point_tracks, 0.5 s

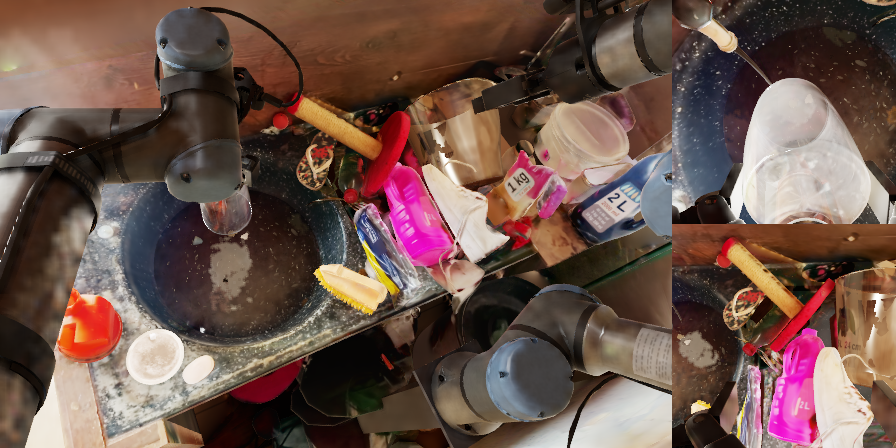R 241 -182 599, -38 1 92, 88 -29 37, 88. L -203 -86 703, -18 34 92, 90 44 1, 76. Camera 794, 20 -47 -86
0: (571.8, 72.7, 0.488)
1: (469.9, 108.4, 0.579)
2: (522.8, 95.5, 0.619)
10: (212.6, 137.6, 0.592)
11: (244.6, 186.7, 0.703)
12: (195.2, 162.7, 0.702)

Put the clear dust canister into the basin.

10: (243.5, 138.6, 0.612)
11: (262.4, 180.8, 0.723)
12: (236.1, 166.2, 0.726)
